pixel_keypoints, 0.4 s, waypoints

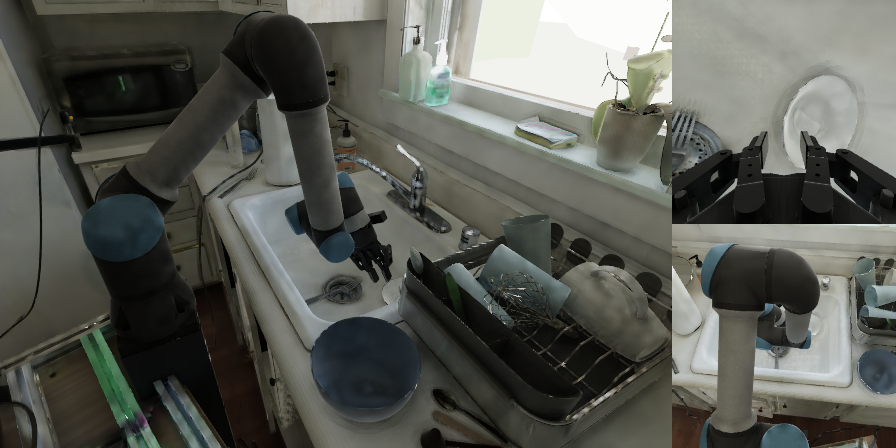R 122 141 1018, 42 87 24, 73 -17 -67, 34. Camera 555, -1 -84 -54

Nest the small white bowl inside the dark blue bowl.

R531535508539591510558589505
